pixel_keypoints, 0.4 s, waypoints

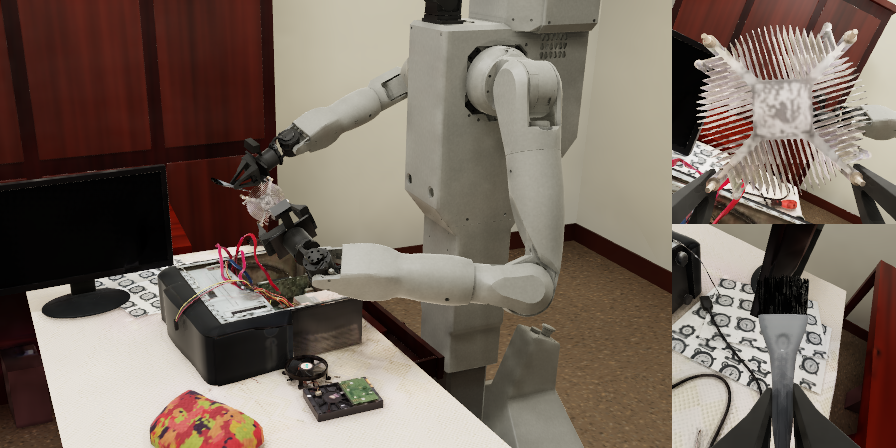R -289 -116 2150, -73 59 -33, -66 -52 54, 13. L -138 -14 1721, -50 -51 70, 82 -54 20, 82. Base. Head 0 48. Camera 881, 0 -94 -34

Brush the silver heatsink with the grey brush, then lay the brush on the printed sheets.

R434397489405430481400424476 L465532500457475499424507501 B500500500
